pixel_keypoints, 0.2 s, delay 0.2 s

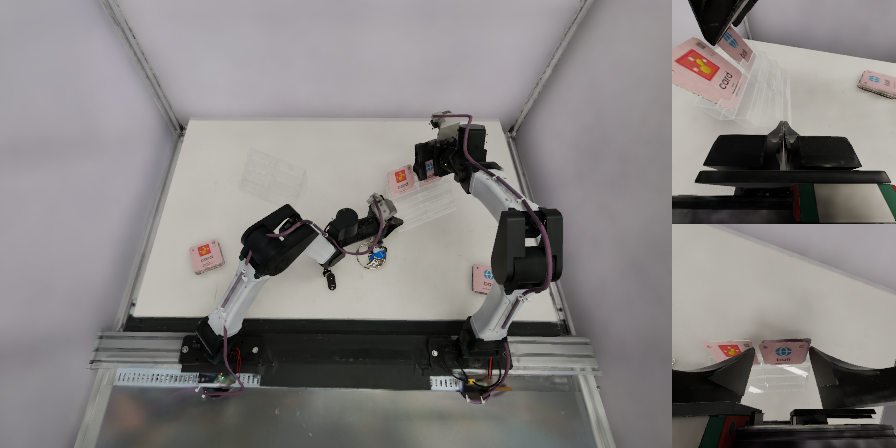R 265 -175 1033, -31 -39 87, 92 -34 18, 85. L 181 -8 1043, 91 -32 26, 41 80 -44, 0. Camera 941, -1 -50 -87

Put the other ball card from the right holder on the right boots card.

R617423505577414504609397503 L525520508563505513559498513
